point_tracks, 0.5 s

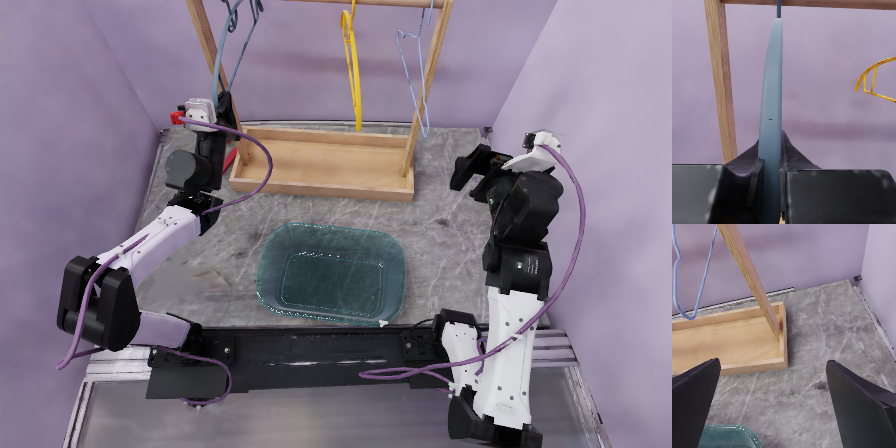R 283 -112 704, 8 -80 60, 97 20 15, 87. L -230 -264 756, 12 -99 2, 99 12 -8, 6. Camera 940, 1 -51 -86
0: (494.2, 214.3, 0.632)
1: (457.3, 159.4, 0.696)
2: (507.8, 172.0, 0.712)
10: (217.7, 154.1, 0.754)
11: (231.0, 97.4, 0.755)
12: (218.9, 96.3, 0.757)

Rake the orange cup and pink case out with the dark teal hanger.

10: (219.4, 149.7, 0.751)
11: (231.8, 92.3, 0.750)
12: (222.5, 91.4, 0.752)
